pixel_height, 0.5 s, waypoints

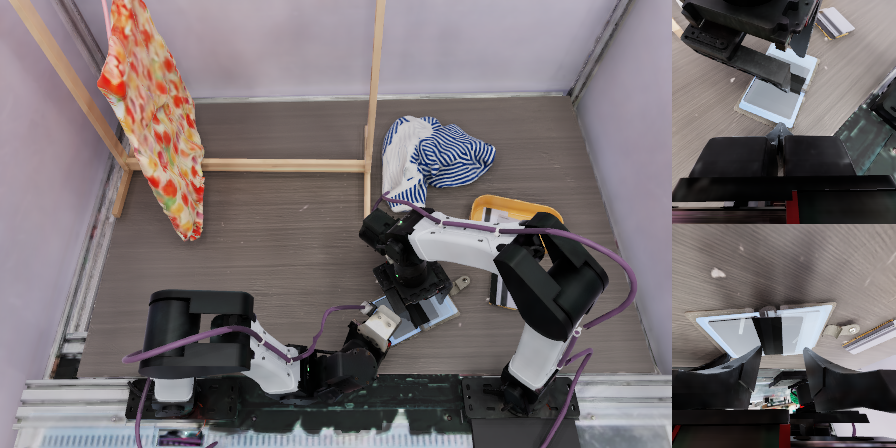R 144 933 348, 15 99 5, 90 -15 42, 66. L 68 940 283, 63 42 66, 74 -5 -67, 0. Camera 960, -2 87 50, 100 3 0

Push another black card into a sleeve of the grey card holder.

R428296026503499500501 L380342007498502507500
